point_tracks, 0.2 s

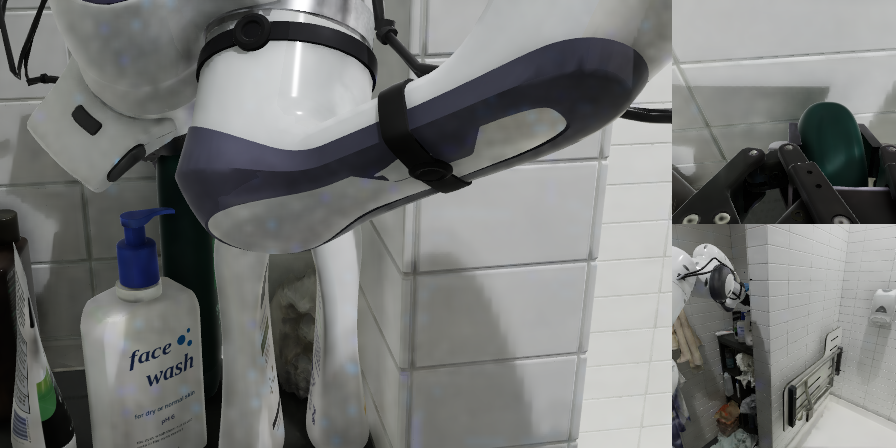R -122 -54 813, -4 24 97, 100 -1 4, 44. Camera 459, 0 -93 -37
0: (170.3, 106.6, 0.697)
1: (150.1, 158.7, 0.812)
2: (227.1, 158.4, 0.814)

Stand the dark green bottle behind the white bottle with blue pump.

0: (181.6, 114.1, 0.694)
1: (184.2, 165.3, 0.809)
2: (213.3, 164.9, 0.810)
